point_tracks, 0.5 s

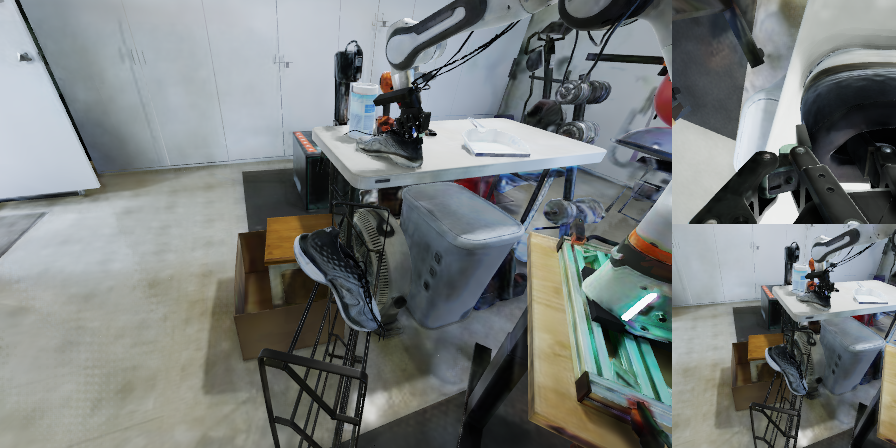R 272 -280 959, 27 88 39, -54 -20 82, 36. Camera 370, 4 -83 -55
0: (410.0, 104.8, 0.913)
1: (422.3, 141.3, 0.936)
2: (409.7, 142.0, 0.982)

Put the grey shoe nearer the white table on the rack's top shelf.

0: (410.8, 104.3, 0.909)
1: (418.6, 141.3, 0.947)
2: (413.9, 141.5, 0.964)
